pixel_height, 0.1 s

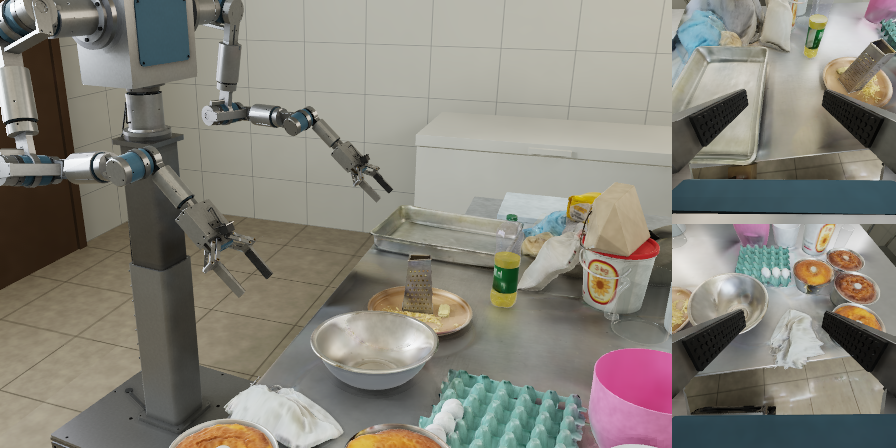R -162 597 1257, 66 67 -35, -46 -1 -89, 93. L 156 640 2002, 68 66 -33, -43 0 -90, 92. Base. Camera 862, 0 34 94, 100 0 0

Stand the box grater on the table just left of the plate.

L386197222 B508494496
